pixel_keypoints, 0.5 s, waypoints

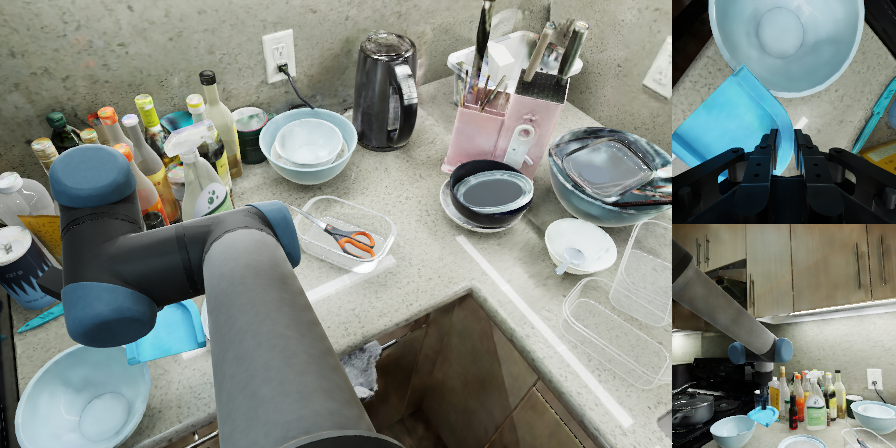R -297 121 696, -19 59 78, -91 -41 9, 15. Camera 766, 0 -66 -76

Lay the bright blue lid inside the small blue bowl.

R175642415208699430195690426
